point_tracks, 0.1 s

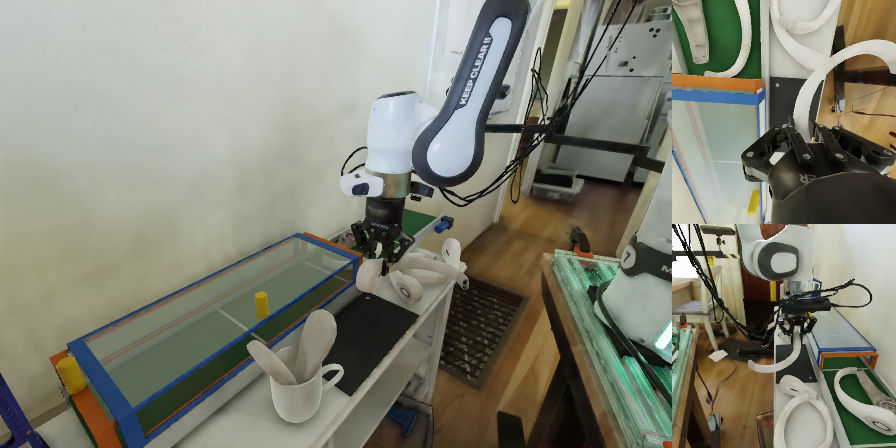R 90 92 699, -5 92 40, 82 27 -51, 29. Camera 514, 0 -91 -42
0: (384.2, 215.1, 0.651)
1: (368.2, 263.3, 0.711)
2: (388.5, 271.0, 0.686)

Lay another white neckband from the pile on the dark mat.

0: (360.0, 227.5, 0.614)
1: (351.8, 280.8, 0.664)
2: (361.6, 281.9, 0.661)
